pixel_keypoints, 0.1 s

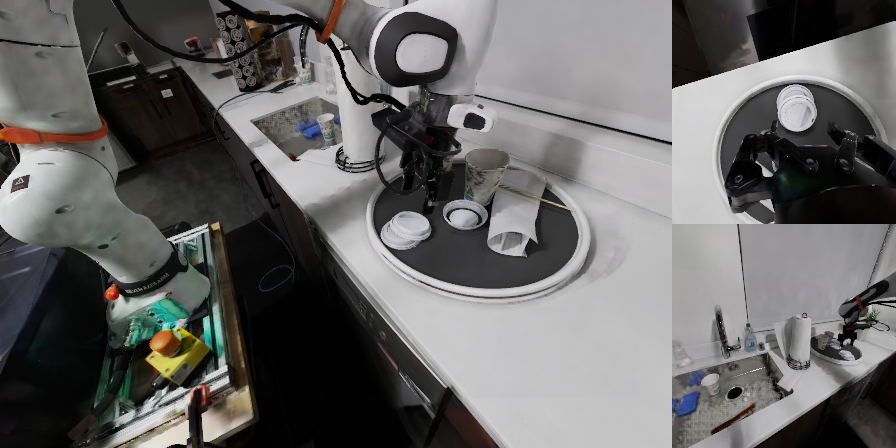R 167 -46 571, -5 80 60, -24 -60 76, 88. Camera 477, -15 -72 -68

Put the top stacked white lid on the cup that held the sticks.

R591402531589503528566461525
